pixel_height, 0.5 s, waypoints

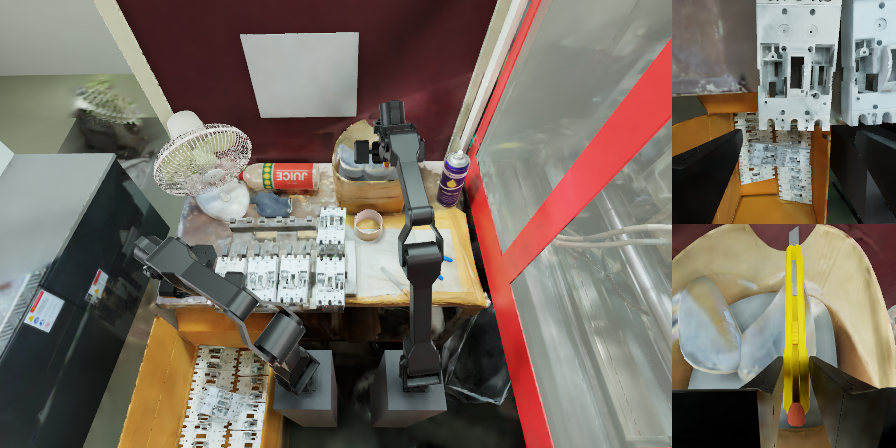R 123 772 717, -1 79 61, 100 0 2, 15. L -315 820 327, 4 99 17, 100 -3 -6, 80. Camera 978, -2 85 53, 100 2 0

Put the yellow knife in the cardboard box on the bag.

R384163170492500499520 L214292158500500500501
